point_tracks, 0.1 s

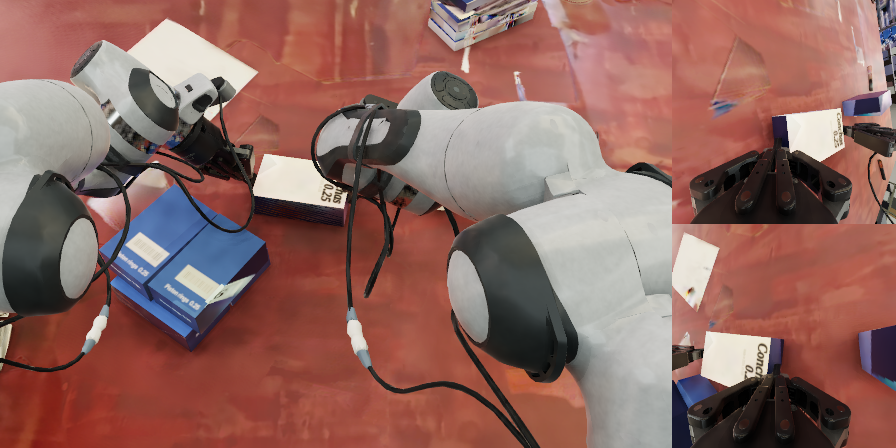R 30 -47 1152, -34 33 88, 93 27 25, 0. L -144 -76 1177, 58 43 69, 79 -11 -60, 0. Camera 953, 0 -58 -82
0: (381.4, 167.7, 1.046)
1: (348.1, 194.8, 1.149)
2: (358.9, 198.1, 1.155)
10: (203.9, 145.2, 1.094)
11: (257.5, 179.6, 1.171)
12: (249.1, 181.4, 1.183)

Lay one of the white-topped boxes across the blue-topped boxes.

0: (365.4, 157.6, 1.040)
1: (331.6, 183.7, 1.143)
2: (342.4, 187.3, 1.148)
10: (218.1, 141.4, 1.081)
11: (272.9, 174.9, 1.156)
12: (264.6, 176.7, 1.169)
